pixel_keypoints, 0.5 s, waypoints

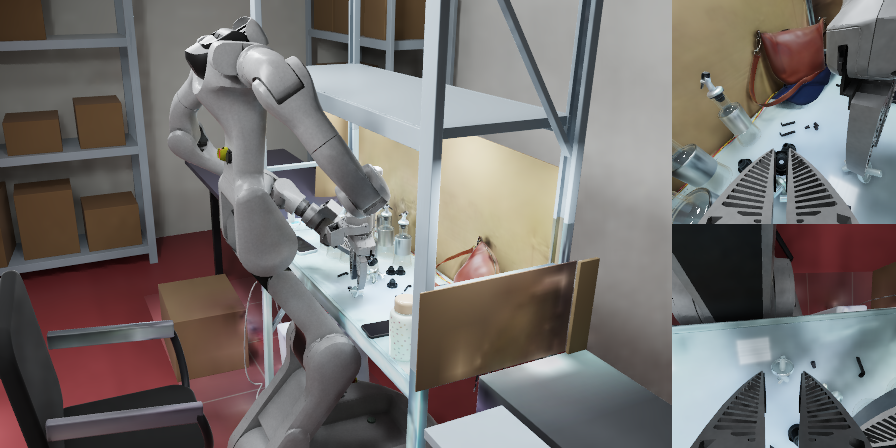R 64 168 1976, -2 85 52, -33 -50 81, 46. L 102 99 2056, 81 58 -4, -46 60 -66, 15. Camera 893, 0 -94 -34

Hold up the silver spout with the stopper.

R523545507523603508516586504 L502514500531550502534544497
